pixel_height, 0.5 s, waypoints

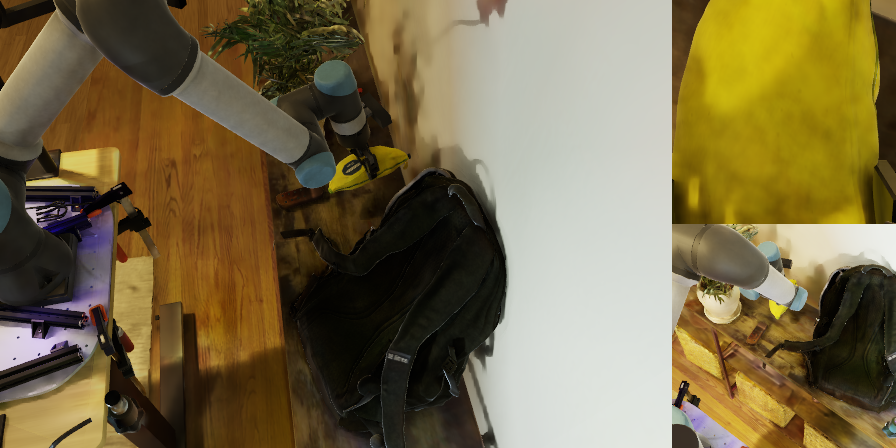R 66 931 815, 25 97 5, 48 -7 -87, 68. Camera 1333, 0 82 57, 100 0 0

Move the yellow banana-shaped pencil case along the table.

R368158360499426504460
